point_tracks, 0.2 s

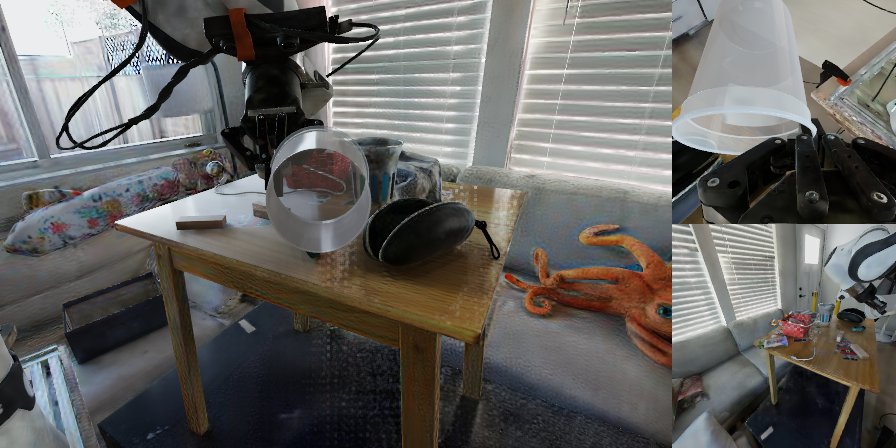R -72 -46 419, 8 88 -47, -100 10 1, 6. Camera 230, -2 -92 -38
0: (274.0, 108.3, 0.475)
1: (285.4, 182.8, 0.419)
2: (262.8, 185.1, 0.419)

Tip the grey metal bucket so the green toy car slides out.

0: (261.0, 63.3, 0.408)
1: (277.3, 164.4, 0.390)
2: (258.5, 166.3, 0.390)
